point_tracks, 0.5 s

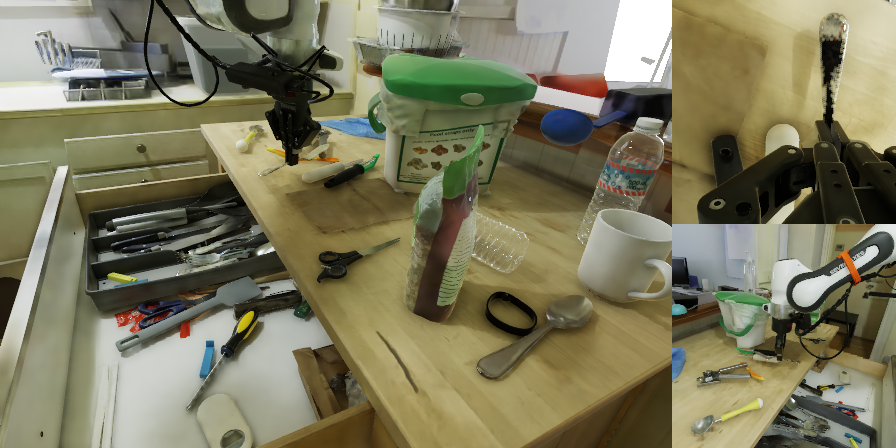R -87 -129 770, -6 86 50, -75 -37 55, 6. Camera 307, 5 -88 -48
0: (292.3, 95.7, 0.709)
1: (296.6, 160.3, 0.763)
2: (287.4, 156.6, 0.777)

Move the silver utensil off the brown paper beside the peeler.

0: (286.1, 100.0, 0.731)
1: (289.8, 162.7, 0.783)
2: (283.5, 159.9, 0.795)
